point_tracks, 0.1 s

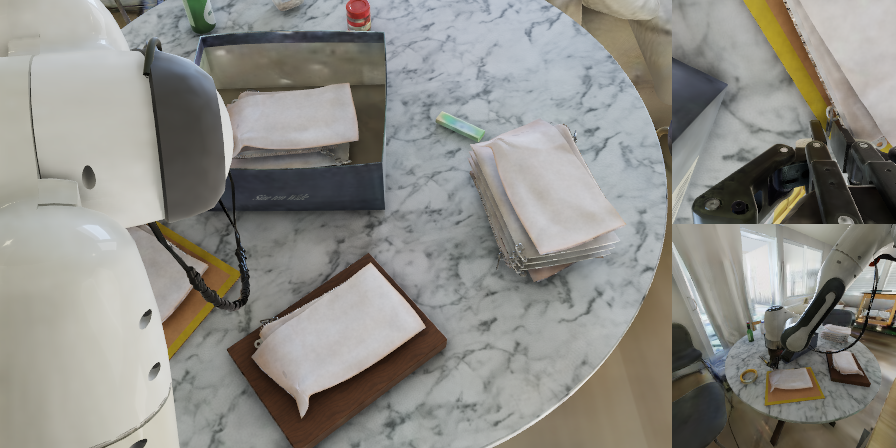R -309 -29 1067, 11 45 89, -92 39 -8, 14. Camera 869, -9 -55 -83
0: (104.3, 164.9, 0.960)
1: (146.5, 201.2, 1.068)
2: (126.1, 209.7, 1.065)

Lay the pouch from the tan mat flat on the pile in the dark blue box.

0: (104.2, 163.5, 0.961)
1: (146.4, 199.6, 1.069)
2: (125.5, 208.3, 1.066)
